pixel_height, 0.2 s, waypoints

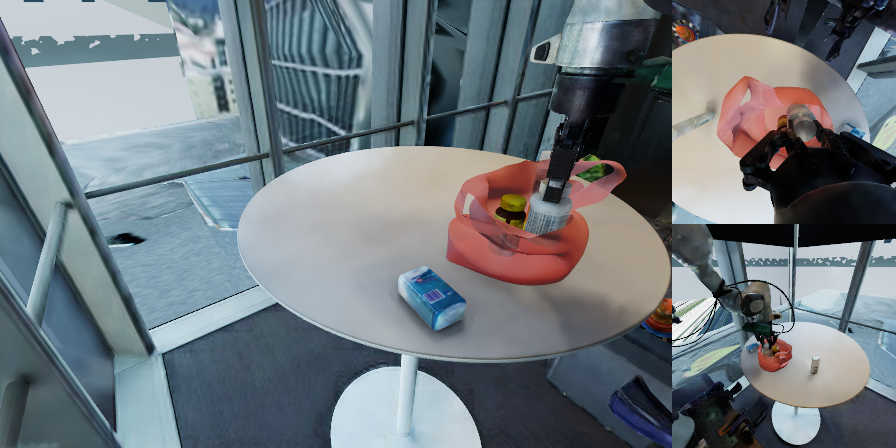R 321 225 453, -1 100 -2, -61 -2 -79, 40. Camera 375, -3 51 86, 100 5 0

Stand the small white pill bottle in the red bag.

R550216105502501499460
